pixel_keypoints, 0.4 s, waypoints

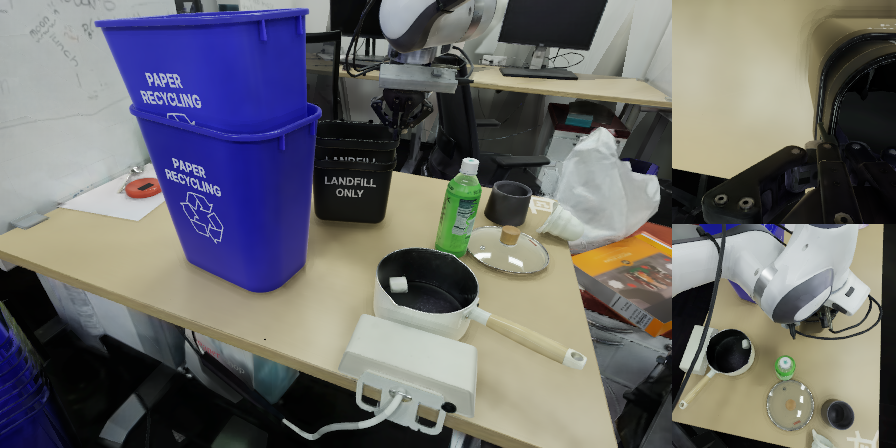R 131 -188 799, -4 73 69, -99 -10 4, 4. Camera 468, 2 -84 -54

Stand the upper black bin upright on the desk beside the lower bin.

R588152378580258390571258390
